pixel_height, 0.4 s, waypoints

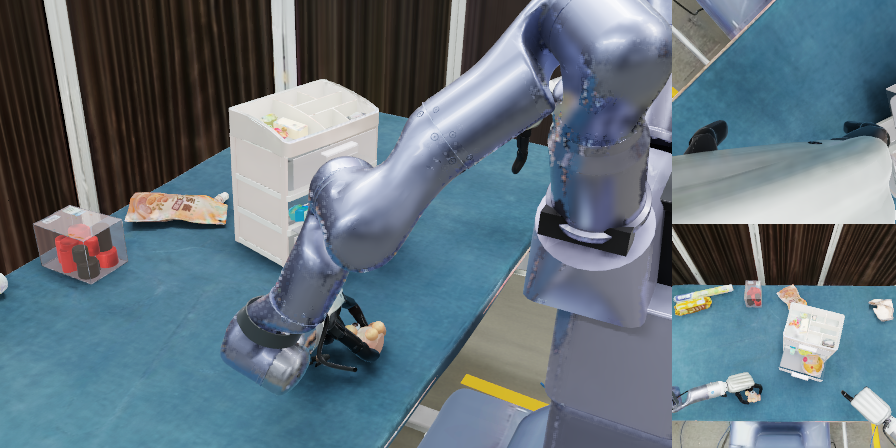R 260 568 1234, -16 99 -5, -93 -17 -33, 97, tips -6 72 137, -11 153 138, -22 84 85, -38 77 76, -54 79 68. L 46 681 897, 77 62 12, -15 0 99, 55, tips -5 85 125, 7 130 143, 18 82 84, 32 76 70, 49 80 63. Camera 700, 0 48 88, 100 0 0

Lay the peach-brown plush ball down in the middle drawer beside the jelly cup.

R489166132500500500506t500501500i500500500 L366342019500500500484t500503496i501495499
